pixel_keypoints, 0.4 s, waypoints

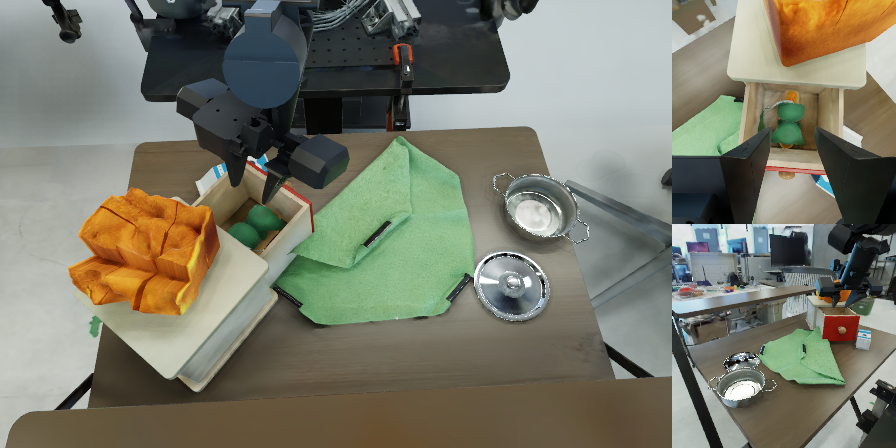R -96 -44 512, -26 76 60, -84 -48 24, 40. Camera 563, 0 -45 -89

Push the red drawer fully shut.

R471260548464421542428387541
